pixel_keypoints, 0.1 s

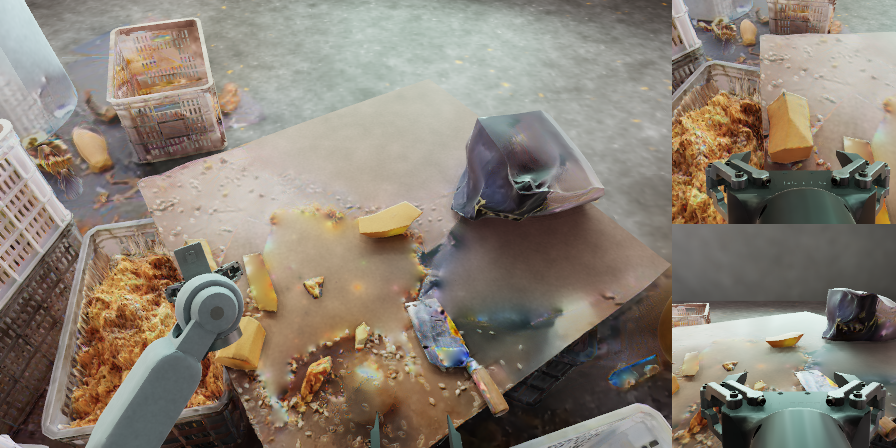R 114 285 676, 3 -59 81, 100 1 -3, 102. L -272 107 930, -30 -4 95, 90 -35 27, 101. Camera 866, 0 -65 -76

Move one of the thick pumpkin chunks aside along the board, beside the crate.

L367576537391553533338584532
